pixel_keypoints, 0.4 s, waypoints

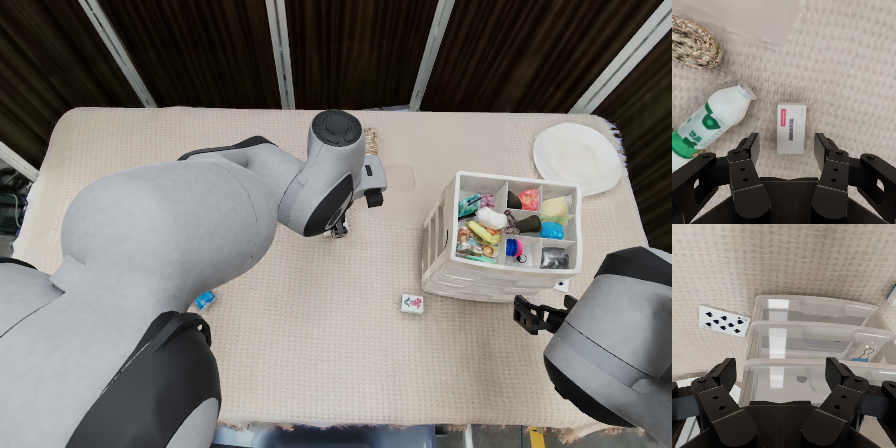R 356 133 702, -2 -21 98, -100 0 -3, 78. L -6 -13 865, -2 37 93, 19 91 -35, 50. Camera 853, 2 -37 -93

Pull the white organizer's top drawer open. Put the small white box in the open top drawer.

R747656513732609511676609512 L498459512501516512495475509
